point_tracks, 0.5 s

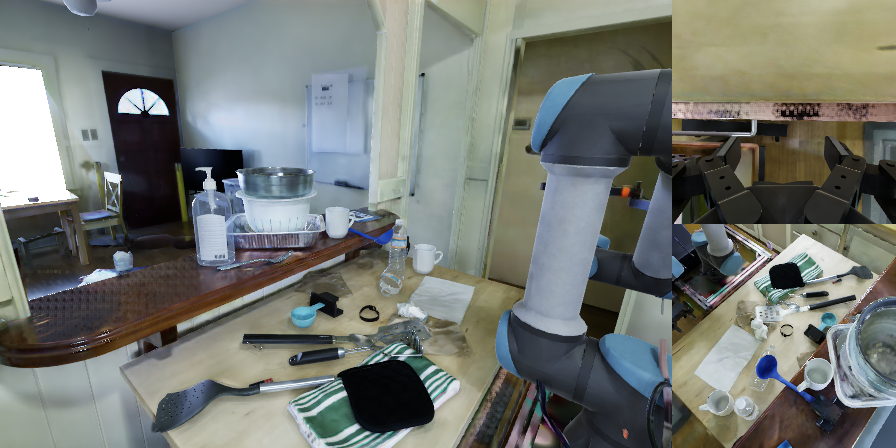R 568 297 912, -25 90 35, 64 -12 76, 74. Camera 525, 2 -96 -28
0: (558.8, 294.5, 0.871)
1: (535.2, 336.2, 0.877)
2: (540.7, 324.0, 0.948)

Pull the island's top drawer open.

0: (552.3, 277.5, 0.953)
1: (533.0, 317.1, 0.937)
2: (537.1, 309.7, 1.021)
